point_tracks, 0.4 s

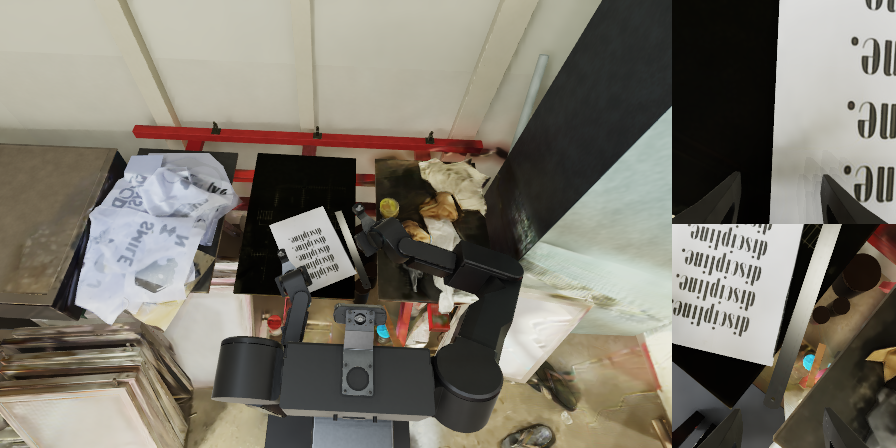R 87 51 1163, -27 18 95, 79 -52 32, 41. L -140 188 1298, -11 13 99, 91 -39 15, 43. Camera 1238, 2 -51 -86
0: (380.7, 235.1, 1.049)
1: (357.4, 246.9, 1.153)
2: (373.4, 235.8, 1.173)
10: (293.8, 281.3, 1.180)
11: (302.5, 277.0, 1.303)
12: (284.8, 284.8, 1.293)

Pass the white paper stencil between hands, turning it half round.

0: (380.5, 235.7, 1.050)
1: (357.2, 247.8, 1.153)
2: (373.3, 236.6, 1.173)
10: (294.3, 282.6, 1.183)
11: (303.2, 278.8, 1.305)
12: (285.5, 286.4, 1.296)
